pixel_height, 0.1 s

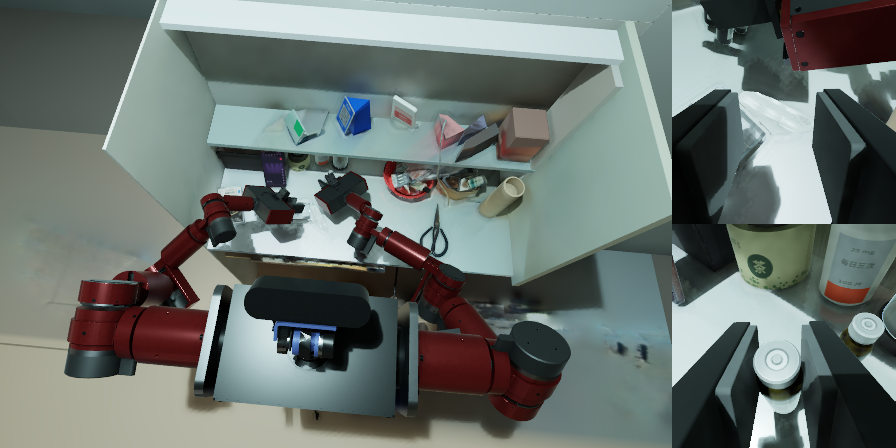R -17 1117 583, -50 57 65, 80 2 60, 17. L -106 1054 467, 71 65 27, 60 -37 -71, 31. Camera 1184, 2 93 36, 100 -2 0

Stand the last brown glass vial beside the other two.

R325181065503500499495 L296205130500500500501
